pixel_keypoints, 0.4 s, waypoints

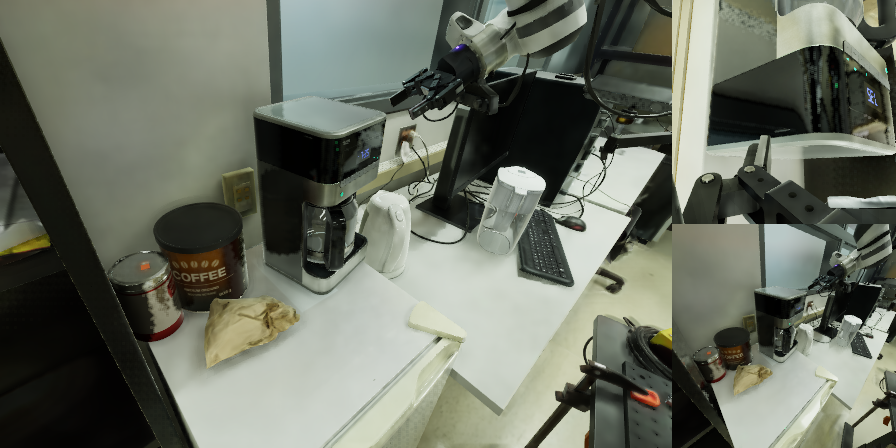R 128 -232 653, -83 55 10, 27 55 -79, 88. Camera 658, 7 -83 -55

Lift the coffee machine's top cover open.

R593304512534346513554370514
